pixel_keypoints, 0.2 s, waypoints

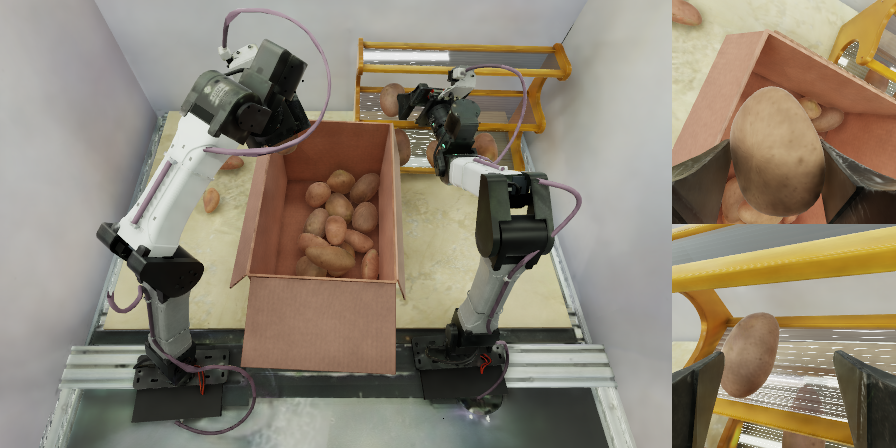R 204 -315 898, -24 -87 44, 93 -7 37, 88. L -108 -182 700, -8 -32 94, 90 -42 -6, 65. Camera 859, 1 -48 -88

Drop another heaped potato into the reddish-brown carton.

R596367503561311505597316505 L439359475454334473433351472
